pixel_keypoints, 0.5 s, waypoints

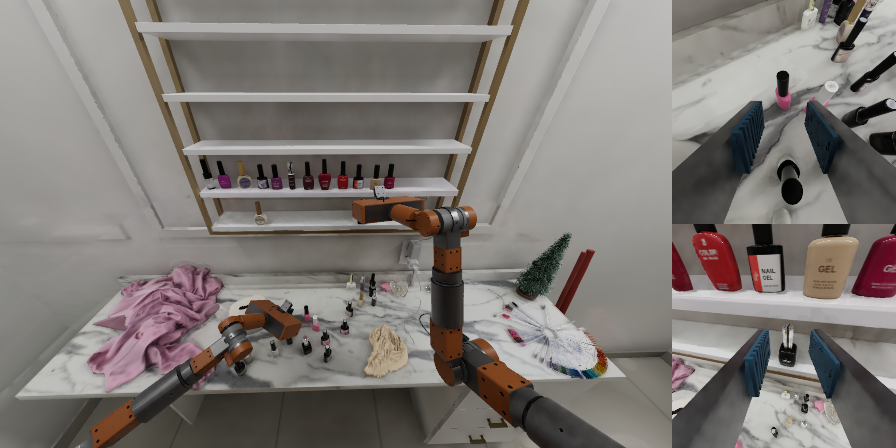R 104 -64 665, -21 -22 95, 98 -11 19, 34. L -151 329 789, 39 28 88, 83 30 -47, 34. Base. Camera 811, 0 -84 -55

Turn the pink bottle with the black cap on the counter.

R551478500525470499543467501 L451630582475631573464621571 B500500500
